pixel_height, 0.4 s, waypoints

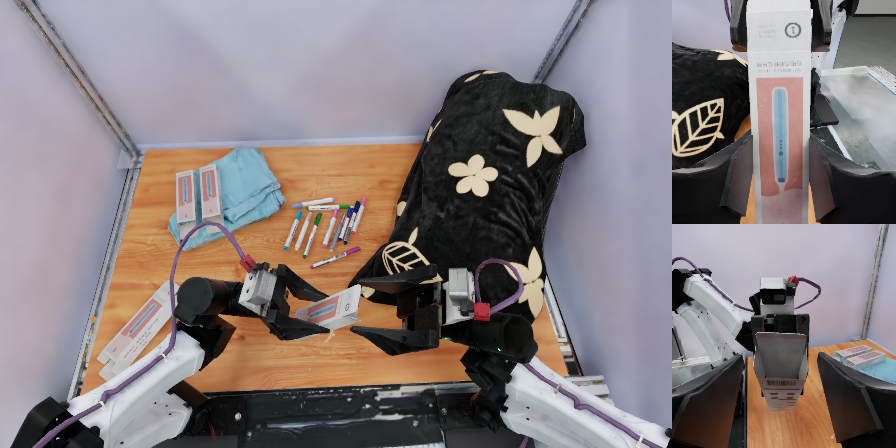R 48 555 170, -90 -42 13, 14 1 99, 68. L -12 631 176, 98 -14 -14, -14 -4 -99, 48. Camera 902, 1 87 49, 100 -1 0

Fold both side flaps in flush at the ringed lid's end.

R367304347499498503499 L325314271500500500489
